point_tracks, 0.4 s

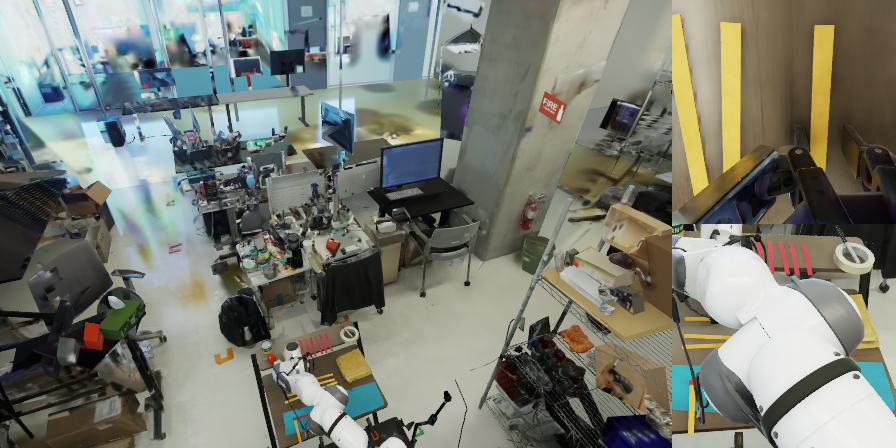R -245 934 2201, -3 81 59, -37 -55 75, 31. Camera 2040, 0 -82 -57
0: (293.9, 370.0, 2.130)
1: (295.8, 385.5, 2.182)
2: (293.4, 378.1, 2.220)

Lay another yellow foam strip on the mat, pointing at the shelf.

0: (293.2, 371.0, 2.127)
1: (295.6, 386.5, 2.178)
2: (293.3, 379.1, 2.216)
